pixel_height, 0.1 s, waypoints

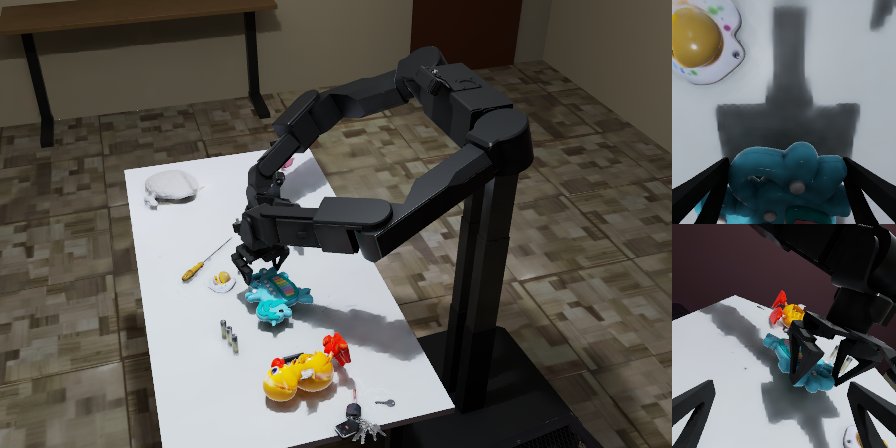R -147 1093 1591, 34 0 -94, -88 -34 -32, 99. L -183 1146 1459, -2 100 7, 78 -2 63, 82. Camera 1202, 0 56 83, 100 0 0

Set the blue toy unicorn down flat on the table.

R278226109500500500501 L259282034493499498484
